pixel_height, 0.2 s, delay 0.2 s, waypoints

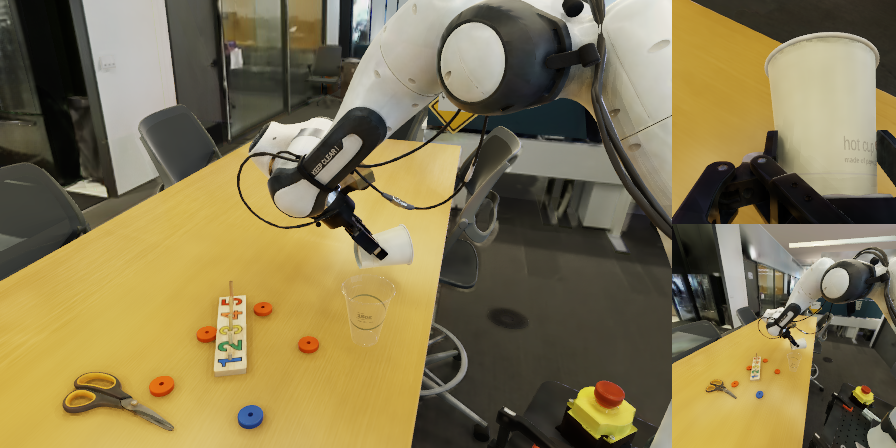R 101 459 865, 68 71 18, 26 -1 -97, 71. Camera 555, 1 43 90, 100 -3 0

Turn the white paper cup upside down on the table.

R372245102491499536501
